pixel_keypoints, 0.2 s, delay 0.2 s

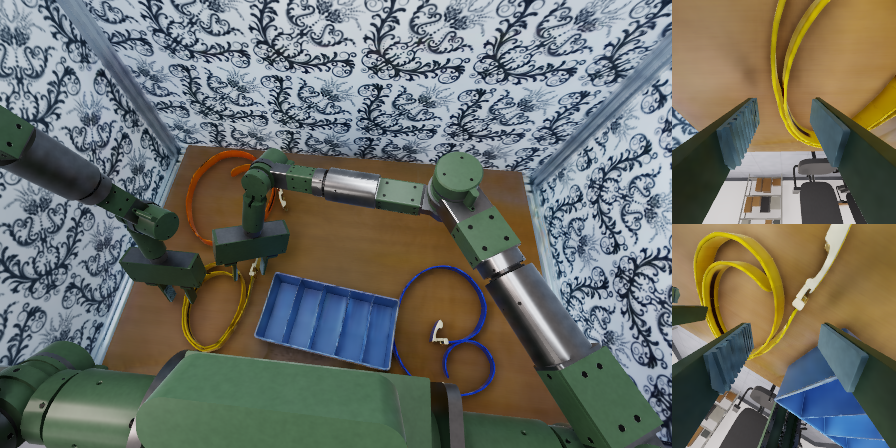R -213 116 767, -24 67 70, 89 -14 44, 61. L -377 176 769, -3 71 71, 99 9 -5, 47. Camera 829, 0 -44 -90

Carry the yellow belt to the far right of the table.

R415534527398584526427574521 L330569518361613515338610516
